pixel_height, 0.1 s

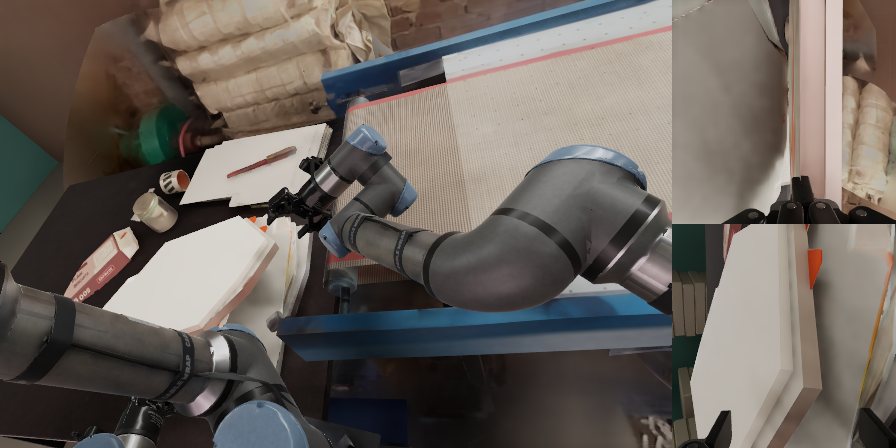R -386 663 598, -86 47 -18, 47 88 5, 87. L -633 654 296, -17 29 94, -10 -96 28, 2. Camera 899, -27 73 63, 94 35 0

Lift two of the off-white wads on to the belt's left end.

R283230236500500500499 L165365245500500499498
